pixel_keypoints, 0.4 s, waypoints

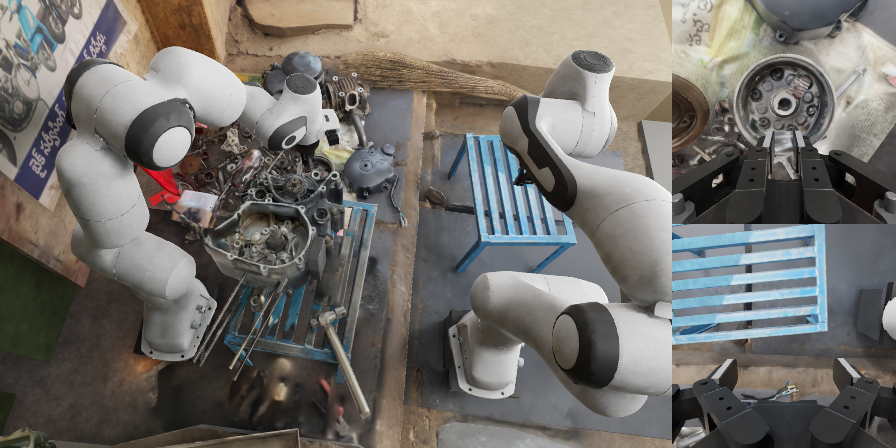R 420 -135 1066, -3 42 91, -10 90 -42, 85. L -83 -170 1306, -2 42 91, 29 87 -40, 17. Camera 1219, 2 -42 -91

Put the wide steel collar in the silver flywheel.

L471375501473416504471407499
